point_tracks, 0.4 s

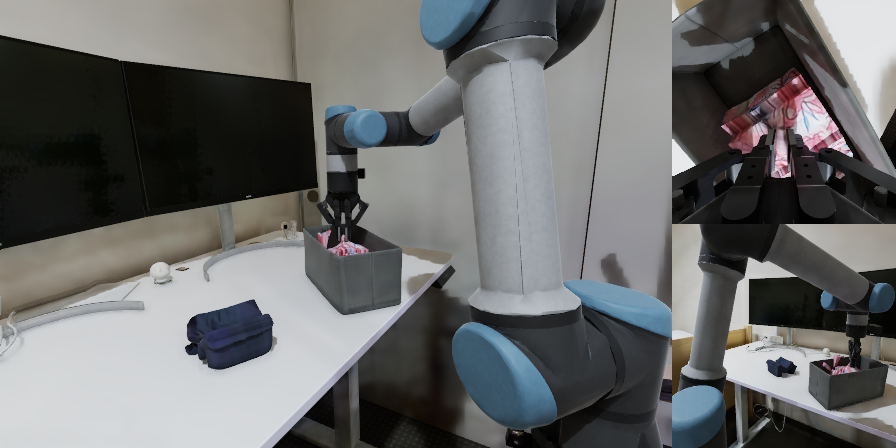R 19 24 934, 3 98 21, 98 2 -22, 9. Camera 366, -3 -97 -22
0: (342.5, 185.3, 0.909)
1: (337.8, 233.4, 0.937)
2: (349.4, 233.7, 0.931)

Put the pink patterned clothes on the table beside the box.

0: (339.4, 108.5, 0.862)
1: (336.3, 161.4, 0.890)
2: (344.6, 161.3, 0.886)
